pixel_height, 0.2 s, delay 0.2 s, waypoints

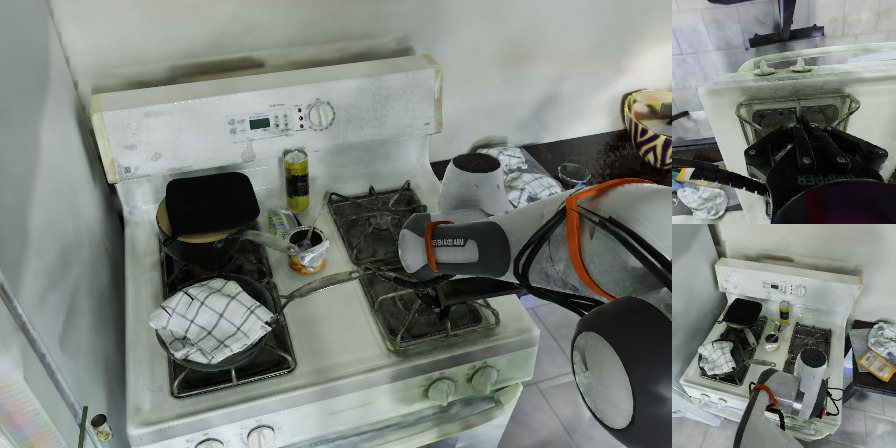R 207 820 655, 0 100 0, -98 0 -19, 7. Camera 1039, 1 68 74, 100 -1 0

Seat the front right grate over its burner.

R438308212499501500493
